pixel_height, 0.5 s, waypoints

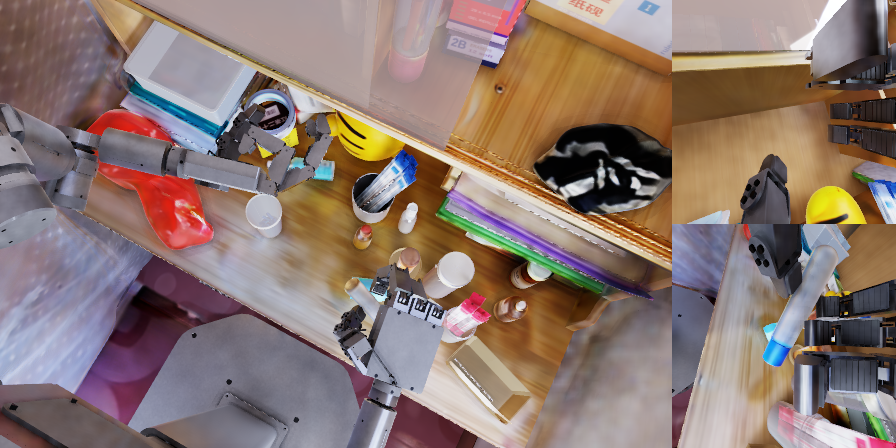R 56 934 118, -40 79 47, -78 -3 -62, 18, tips -59 -73 131, -65 -107 130, -32 -99 105, -6 -90 64. L -82 786 369, 32 2 95, 90 -32 -29, 70, tips -58 73 136, -71 150 129, -50 177 130, -11 105 33. Camera 1093, 0 97 26, 100 0 0

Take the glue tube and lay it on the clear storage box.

R373300160500500499497t500500500i500500500m500500500r500500500 L288207264552564476501t500500500i500500500r500500499
